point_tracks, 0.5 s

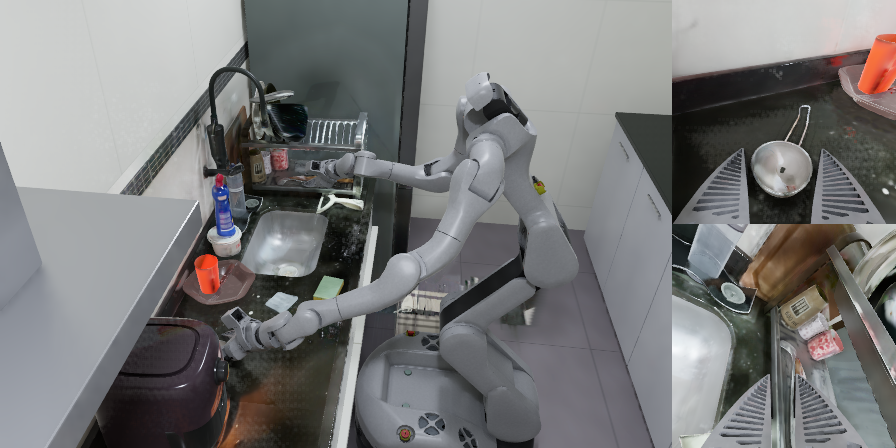R -116 -175 2386, -53 9 84, 12 -98 18, 28. L -358 363 1768, -68 28 68, 50 -49 71, 94. Camera 1327, 0 -83 -56
0: (322.4, 174.7, 2.285)
1: (306.0, 185.5, 2.382)
2: (307.5, 173.7, 2.391)
10: (237.3, 341.9, 1.687)
11: (226.2, 335.7, 1.809)
12: (201.0, 360.6, 1.728)

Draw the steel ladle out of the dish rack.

0: (311.3, 172.1, 2.346)
1: (298.4, 183.2, 2.449)
2: (300.8, 171.5, 2.459)
10: (244.1, 340.7, 1.668)
11: (232.7, 334.5, 1.791)
12: (206.7, 360.4, 1.706)
